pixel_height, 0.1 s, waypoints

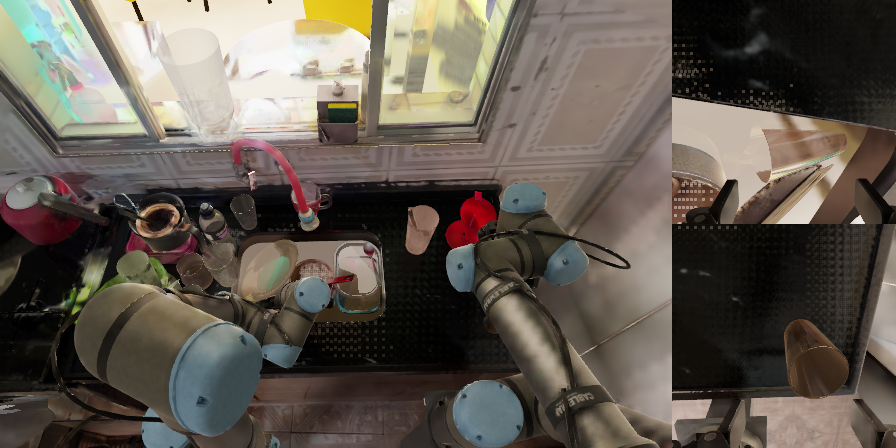R 367 905 374, 11 97 -23, 99 -10 8, 80. L -190 1060 433, -41 87 27, -88 -30 -36, 87. Camera 1179, -2 84 55, 100 2 0

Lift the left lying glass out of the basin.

R500299274500500500499 L275303102500500500472
